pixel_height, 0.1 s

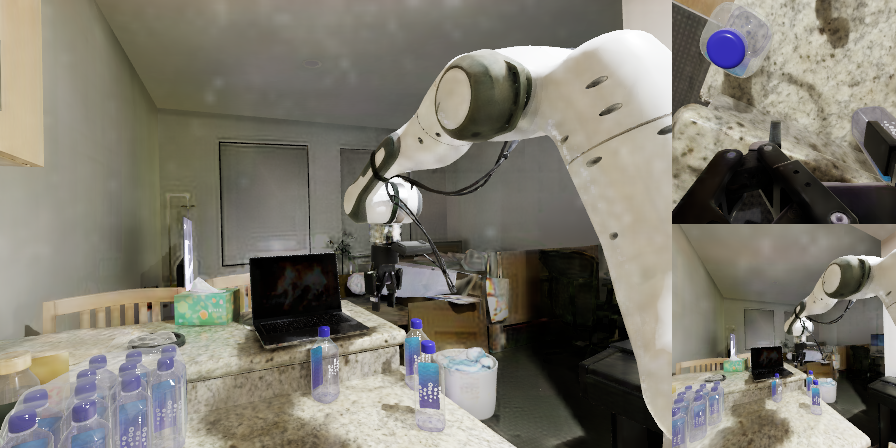R 120 217 871, -4 100 1, -69 -2 -72, 64. Camera 439, 0 -1 100, 100 3 0

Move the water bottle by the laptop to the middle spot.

R371308223498502495499
